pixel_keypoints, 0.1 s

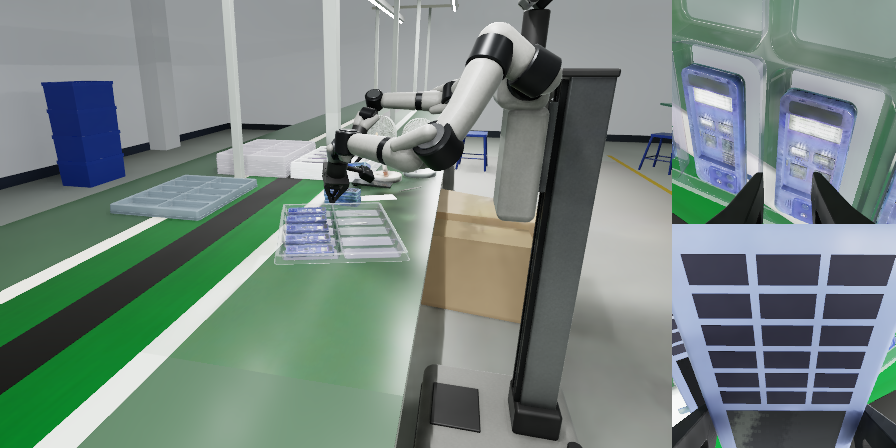R 42 -212 1630, -33 94 4, -42 -11 -90, 55. L -12 -78 1367, -14 74 66, 13 67 -73, 20. Camera 477, 0 -95 -32

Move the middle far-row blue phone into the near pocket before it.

R517363500508413499505412522 L497413511490473494488461503
